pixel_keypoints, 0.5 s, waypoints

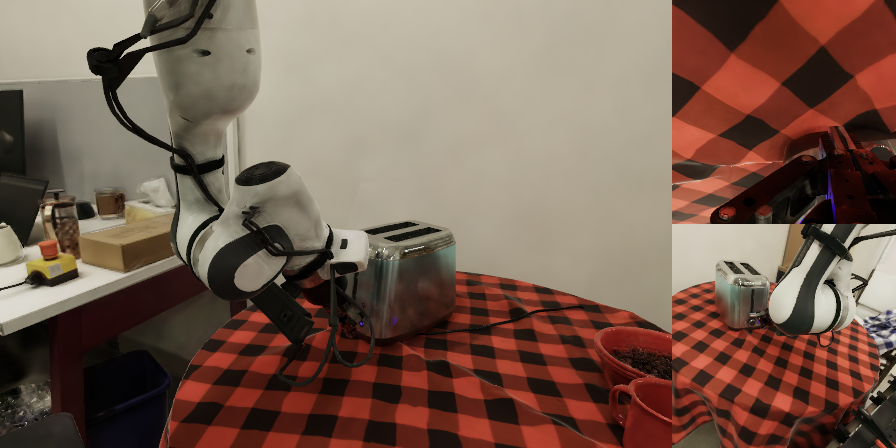R 26 185 689, 34 73 59, -60 -32 74, 0. Camera 390, 1 -97 -24

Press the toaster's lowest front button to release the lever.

R499589522528655522519644527
